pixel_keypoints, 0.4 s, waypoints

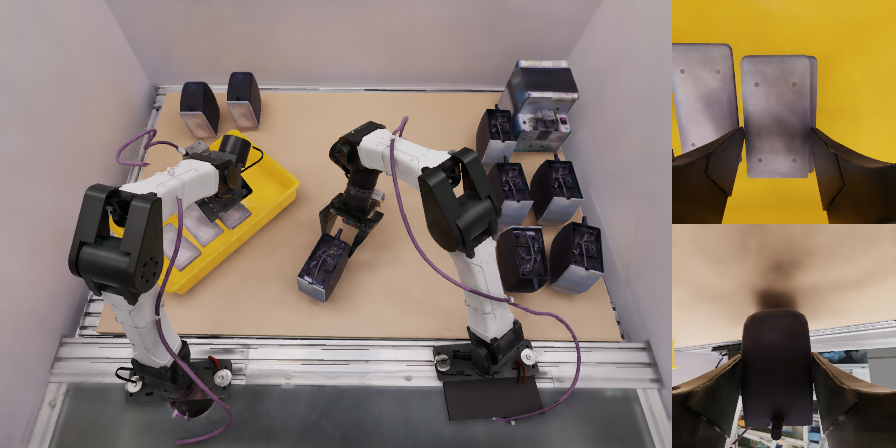R 6 45 860, -22 80 55, 87 42 -25, 61. L -268 -46 949, -41 5 91, 71 -62 35, 60. Camera 842, -1 -47 -88

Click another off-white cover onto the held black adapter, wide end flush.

R516462500491522497515540503 L391452354397443369372462377
